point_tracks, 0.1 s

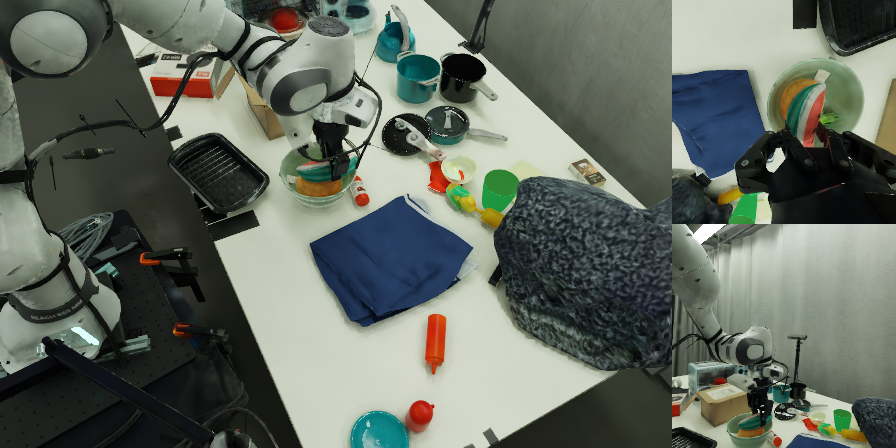R -10 -120 1106, 0 59 81, -37 -75 54, 47. Camera 929, 0 -58 -81
0: (330.8, 127.2, 1.009)
1: (337.2, 179.3, 1.088)
2: (325.8, 157.7, 1.124)

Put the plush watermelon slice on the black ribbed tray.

0: (330.1, 121.7, 0.996)
1: (333.2, 168.2, 1.086)
2: (328.5, 159.3, 1.101)
